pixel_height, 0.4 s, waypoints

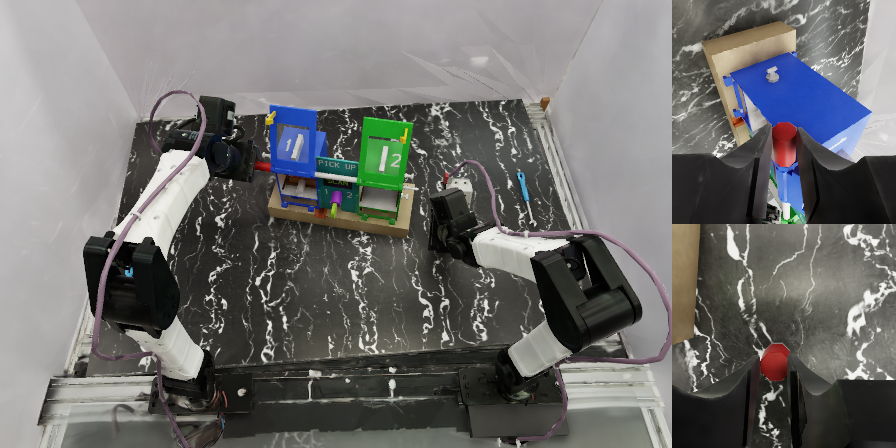R 219 933 514, 4 76 65, 100 1 -6, 23. L -191 768 604, 3 83 55, 17 -55 82, 18. Camera 967, -2 86 51, 100 3 0

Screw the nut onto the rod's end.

R445229078502500516486 L255166199500500500487
